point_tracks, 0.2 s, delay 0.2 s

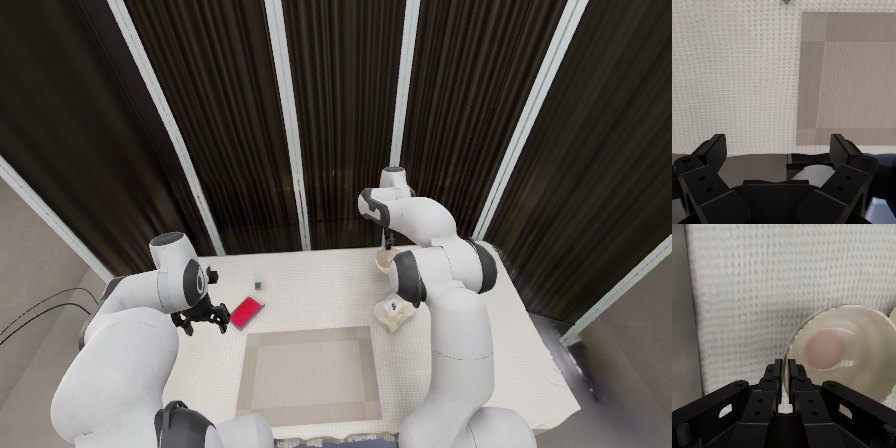R 206 82 1236, 4 81 58, 4 58 -81, 5. L -363 302 881, 4 82 56, 100 -6 2, 85. Camera 1086, -4 -70 -71
0: (390.0, 220.0, 1.166)
1: (387.6, 242.8, 1.246)
2: (388.7, 246.9, 1.226)
10: (194.8, 302.2, 0.813)
11: (225.9, 330.0, 0.881)
12: (188.6, 332.5, 0.880)

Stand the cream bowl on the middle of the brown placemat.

0: (389.9, 220.1, 1.163)
1: (387.7, 243.4, 1.241)
2: (388.6, 246.6, 1.225)
10: (194.7, 302.1, 0.813)
11: (226.0, 330.0, 0.881)
12: (188.6, 332.5, 0.880)
